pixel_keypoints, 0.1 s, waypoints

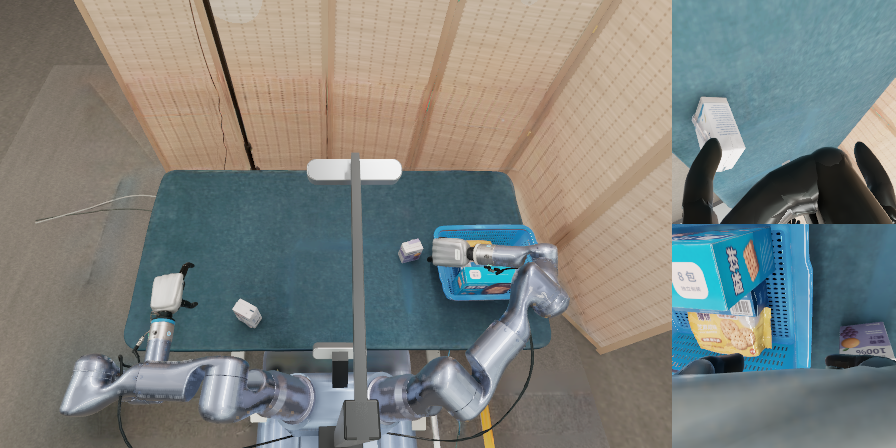R 347 98 1207, 25 31 92, -97 8 23, 63, tips -23 86 127, -34 138 136, -34 78 85, -47 79 69, -62 78 62. L -421 183 1138, 53 0 85, -10 -99 6, 99, tips 27 72 135, 37 157 132, 37 79 83, 48 81 66, 63 81 57. Camera 1256, 2 -51 -86

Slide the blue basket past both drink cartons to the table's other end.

R607533509621543507597549507t500501499
